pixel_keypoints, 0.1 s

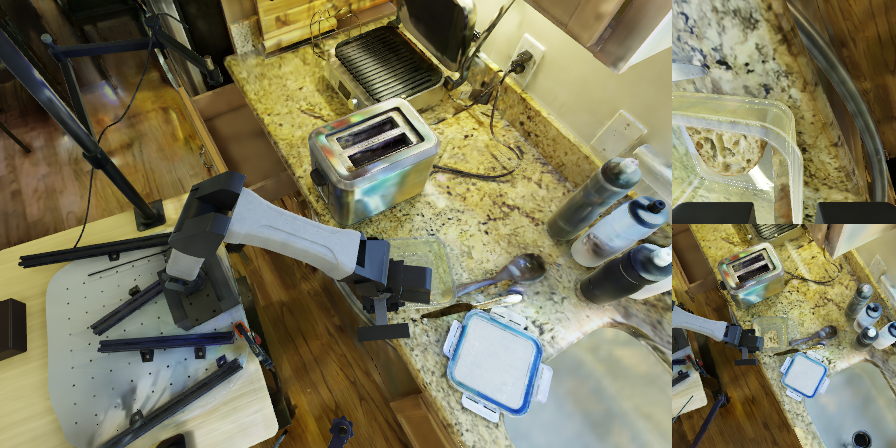R 98 94 793, 22 24 95, -97 14 19, 7. Camera 826, 0 -46 -89

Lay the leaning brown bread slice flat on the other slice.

R540551485553563487543564486
